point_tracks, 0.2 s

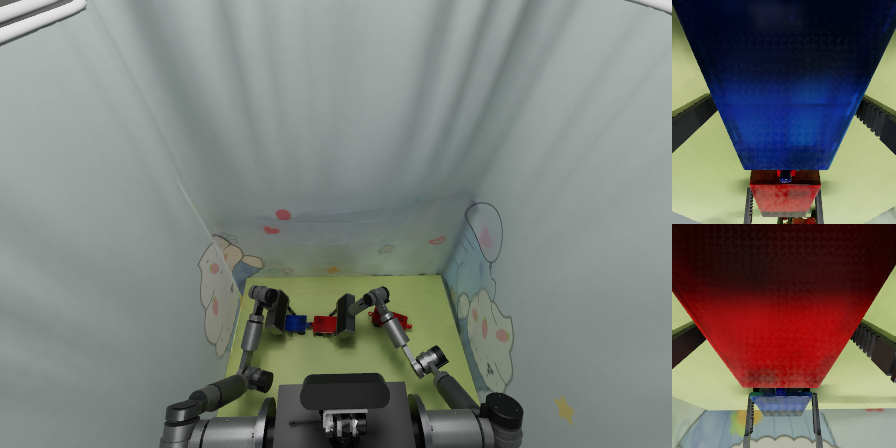R -25 455 1250, -49 56 67, -5 75 -66, 91. L -198 448 1254, 34 63 70, 4 -75 66, 92. Camera 1271, 0 -66 -75
0: (344.0, 316.5, 1.169)
1: (331.2, 313.6, 1.287)
2: (329.7, 338.3, 1.213)
10: (279.1, 312.9, 1.170)
11: (293.7, 311.9, 1.291)
12: (290.2, 336.5, 1.217)

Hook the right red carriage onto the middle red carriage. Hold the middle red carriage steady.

0: (344.2, 315.5, 1.159)
1: (331.2, 312.7, 1.277)
2: (329.7, 337.6, 1.202)
10: (278.5, 311.5, 1.160)
11: (293.2, 310.7, 1.280)
12: (289.8, 335.4, 1.206)
